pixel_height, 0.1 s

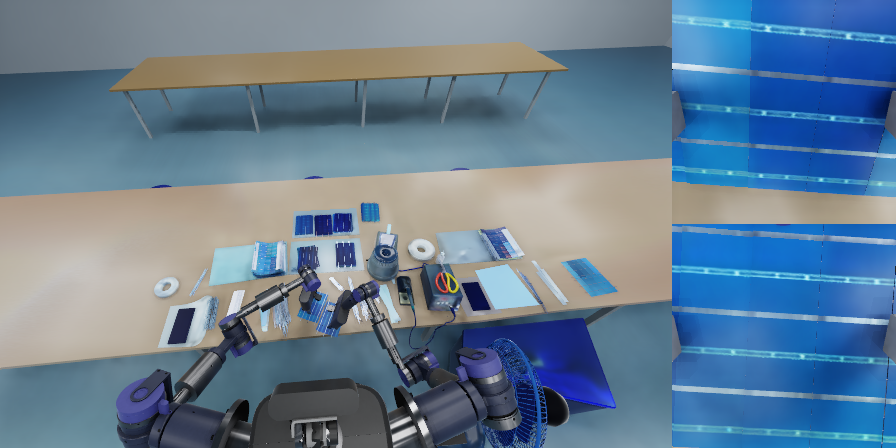R -39 1302 565, -36 93 10, 27 0 96, 90. L -145 1302 639, 2 100 0, -25 0 -97, 90. Camera 1320, -1 74 67, 100 2 0

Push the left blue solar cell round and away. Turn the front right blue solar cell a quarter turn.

R332318017500503500499 L312303017500504500500
